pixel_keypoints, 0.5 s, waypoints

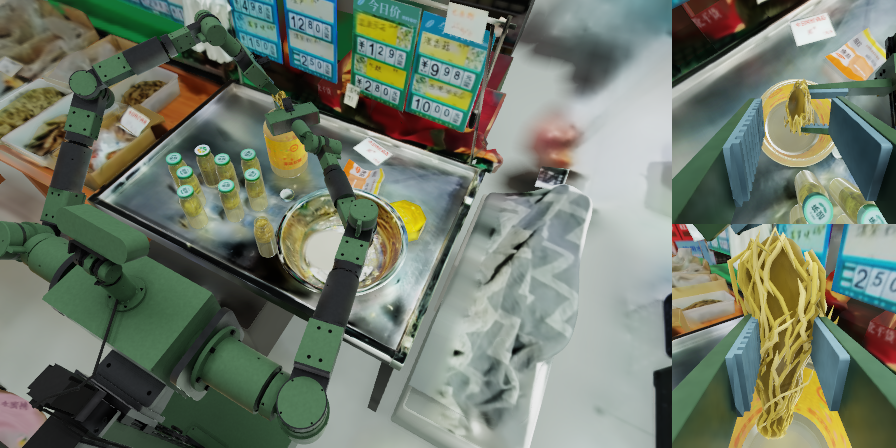R -178 -393 1292, -39 -60 70, 92 -32 24, 29. L -203 -434 1246, 47 30 83, 46 72 -52, 40. Camera 1109, 0 -59 -81

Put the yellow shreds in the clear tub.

R457343499441322500451319497 L418267520444305527442300510
